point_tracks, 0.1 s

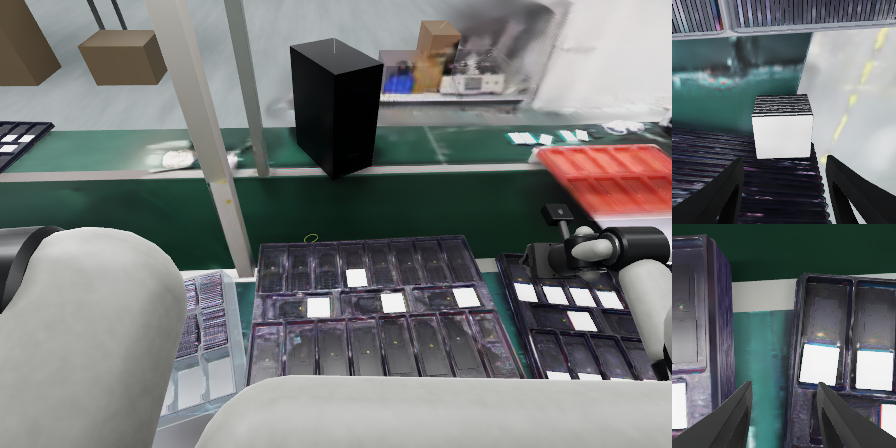R 422 86 709, -3 21 98, 100 2 2, 41. L -498 303 569, -11 70 70, 27 70 -66, 51. Base. Camera 656, 2 -69 -73
0: (574.4, 258.4, 0.592)
1: (519.5, 264.2, 0.709)
2: (547.6, 264.7, 0.710)
10: (3.9, 374.2, 0.484)
11: (38.8, 424.0, 0.545)
12: (51.6, 380.0, 0.592)
base: (0.000, 0.000, 0.000)

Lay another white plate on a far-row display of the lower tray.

0: (574.3, 258.4, 0.592)
1: (519.2, 264.3, 0.709)
2: (547.8, 264.7, 0.710)
10: (6.0, 375.0, 0.488)
11: (40.4, 424.6, 0.549)
12: (53.1, 380.2, 0.597)
